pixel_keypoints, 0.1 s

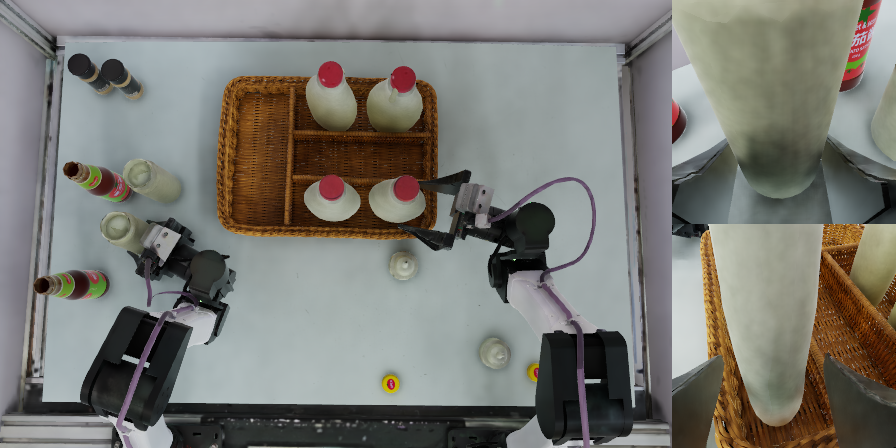R 130 -32 907, -96 -28 6, 29 -95 10, 72. L -361 26 979, -88 -46 10, 48 -86 19, 58. Camera 1008, 0 -11 -99

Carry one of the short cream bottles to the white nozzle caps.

R661512491585523494600442494 L356563450308491446290535452
